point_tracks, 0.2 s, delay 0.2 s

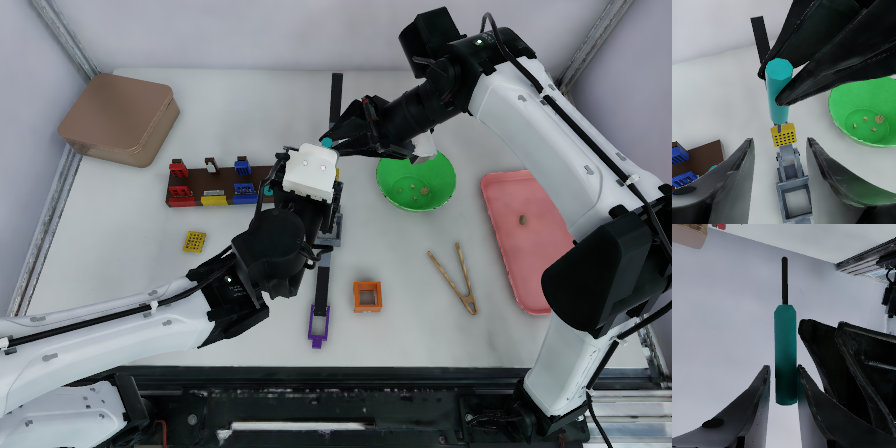R -3 -111 567, -73 33 60, 24 94 -24, 15. L -25 -71 573, 27 -84 48, 96 28 -4, 37. Camera 715, 2 -44 -90
0: (402.8, 105.1, 0.495)
1: (331.1, 137.0, 0.571)
2: (336.7, 158.5, 0.563)
10: (293.0, 246.3, 0.516)
11: (337.8, 180.9, 0.572)
12: (300.4, 170.1, 0.574)

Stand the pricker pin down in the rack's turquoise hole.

0: (402.8, 105.2, 0.495)
1: (332.4, 141.6, 0.569)
2: (335.6, 154.0, 0.565)
10: (297.2, 232.2, 0.526)
11: (340.7, 170.4, 0.584)
12: (304.3, 159.6, 0.586)
